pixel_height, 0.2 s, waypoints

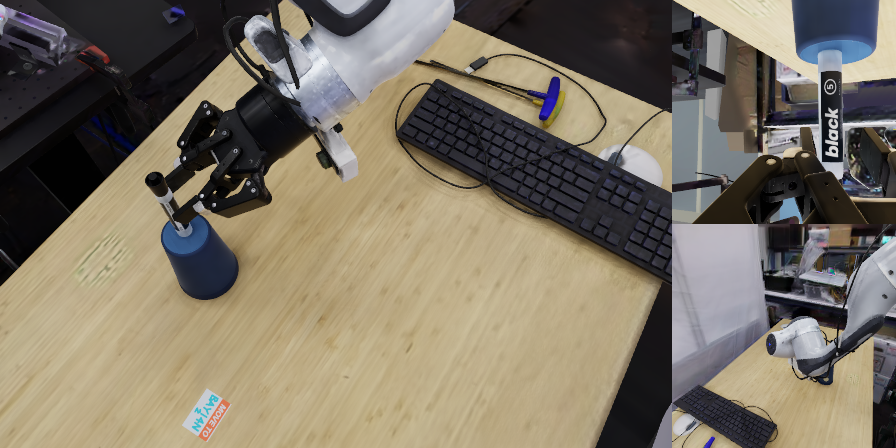R -178 504 288, -79 45 -43, 48 0 -88, 39. Camera 696, -1 89 45, 100 1 0

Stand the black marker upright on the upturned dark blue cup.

R180197194500500500511
